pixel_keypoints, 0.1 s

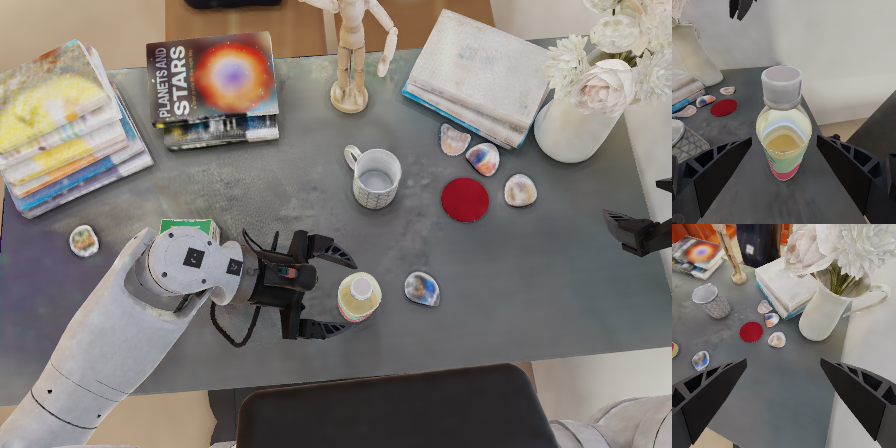R 412 -27 686, -28 -29 92, 88 -46 12, 89. L 17 103 741, 82 22 53, -8 96 -27, 90. Camera 877, 0 -26 -96

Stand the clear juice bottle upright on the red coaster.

R873511500768497500831445500 L448587510515662509521552509
